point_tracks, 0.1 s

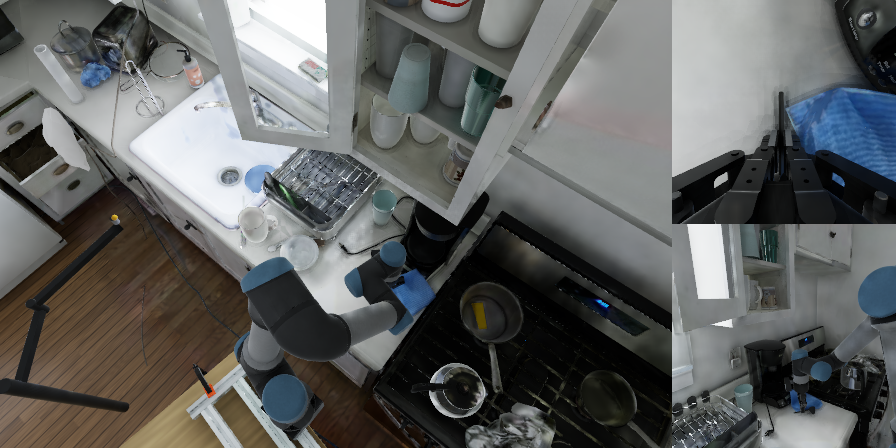R 166 225 1493, 0 49 87, 100 -7 4, 4. Camera 1457, 0 -46 -89
0: (387.5, 275.5, 1.389)
1: (380.4, 289.1, 1.493)
2: (387.4, 288.5, 1.494)

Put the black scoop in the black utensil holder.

0: (387.5, 274.9, 1.384)
1: (381.2, 288.6, 1.489)
2: (386.9, 288.1, 1.489)
